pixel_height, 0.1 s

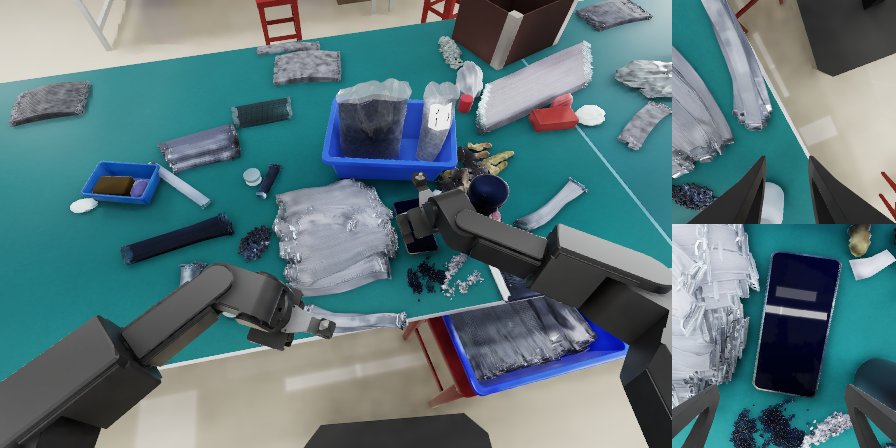R 177 709 431, -9 94 32, 95 -2 31, 96. L -117 648 176, 12 99 2, -30 5 -95, 32. Base. Camera 795, -4 85 53, 100 4 0

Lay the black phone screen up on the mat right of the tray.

R424217088501514501501 L288327150501500500501 B500500500
